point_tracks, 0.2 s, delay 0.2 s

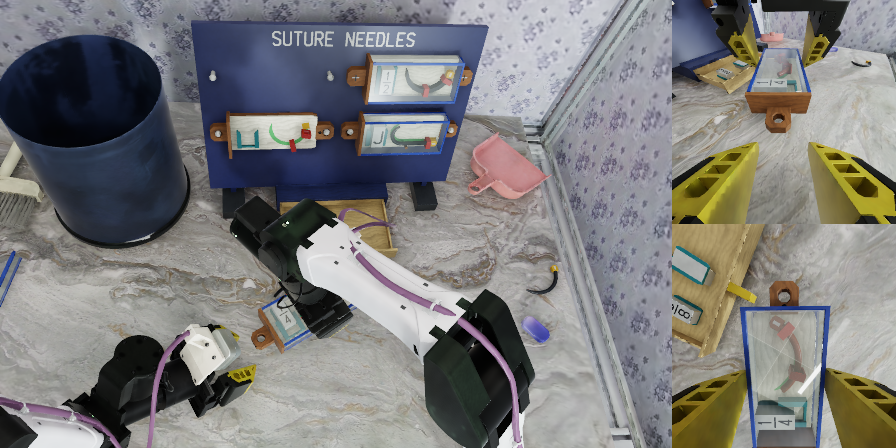R -30 118 818, 11 39 91, 56 74 -38, 70. L -143 197 793, 73 -18 66, 55 73 -40, 46. Camera 841, 11 -51 -85
0: (303.6, 277.4, 0.708)
1: (301.3, 277.7, 0.835)
2: (333.1, 324.1, 0.801)
10: (165.0, 386.2, 0.713)
11: (251.2, 374.5, 0.780)
12: (230.1, 337.4, 0.806)

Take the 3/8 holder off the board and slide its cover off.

0: (303.6, 277.3, 0.708)
1: (303.5, 281.0, 0.833)
2: (330.6, 320.5, 0.803)
10: (185.9, 370.7, 0.726)
11: (270.3, 357.2, 0.788)
12: (248.5, 320.9, 0.813)
